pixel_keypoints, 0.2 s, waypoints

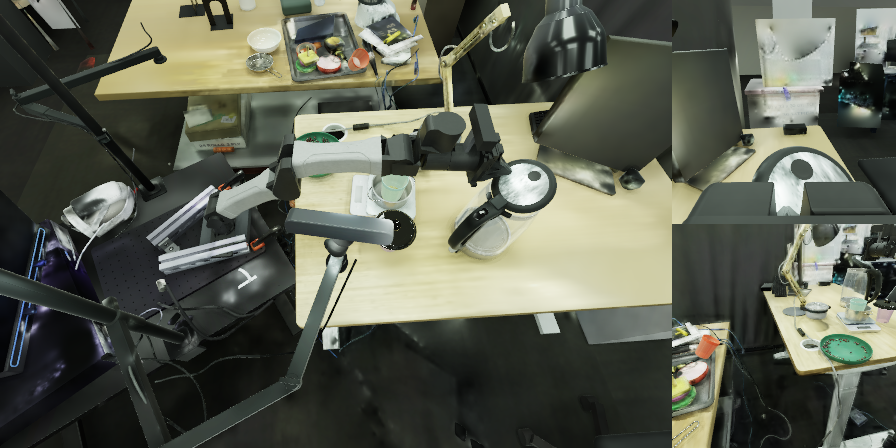R 370 -114 680, 100 3 1, -2 89 -46, 0. Camera 831, 0 -46 -89

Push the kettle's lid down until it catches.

R615423528666420530668431530
